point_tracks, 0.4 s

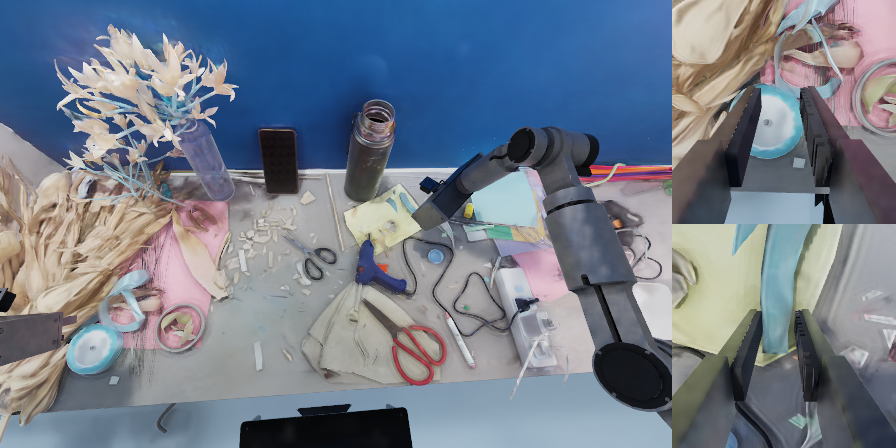R 199 -27 683, -19 25 95, 71 -64 31, 18. L -423 148 439, -9 16 98, 99 -5 10, 21. Camera 622, 6 -44 -90
0: (448.5, 194.9, 0.569)
1: (415.2, 217.6, 0.677)
2: (425.1, 207.6, 0.689)
10: (-34.4, 339.9, 0.321)
11: (72.5, 320.4, 0.441)
12: (43.3, 322.5, 0.437)

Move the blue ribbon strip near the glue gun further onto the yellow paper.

0: (447.2, 195.6, 0.573)
1: (416.9, 215.5, 0.684)
2: (422.1, 210.3, 0.690)
10: (-34.3, 339.8, 0.321)
11: (72.3, 320.3, 0.441)
12: (43.6, 322.4, 0.437)
